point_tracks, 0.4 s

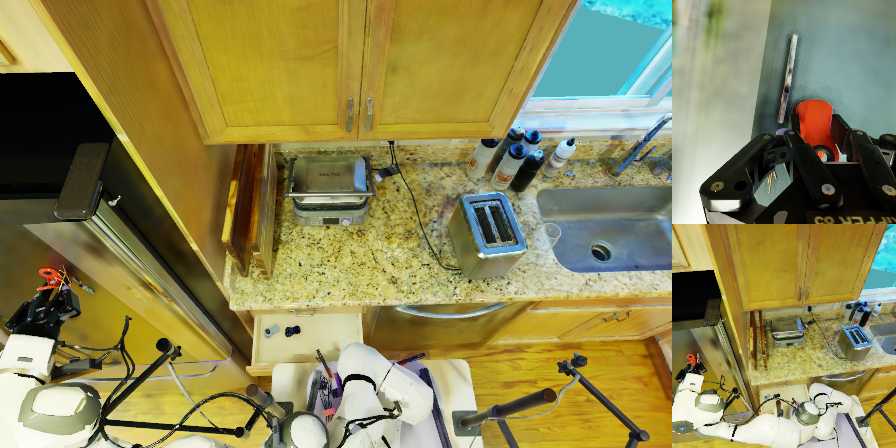R -578 129 844, -18 -67 72, -96 28 1, 31. Camera 1414, 0 -51 -86
0: (36.3, 336.6, 0.757)
1: (68.2, 282.9, 0.844)
2: (44.7, 289.7, 0.844)

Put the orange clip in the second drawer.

0: (48.8, 332.3, 0.762)
1: (61.0, 282.5, 0.845)
2: (51.5, 286.7, 0.844)
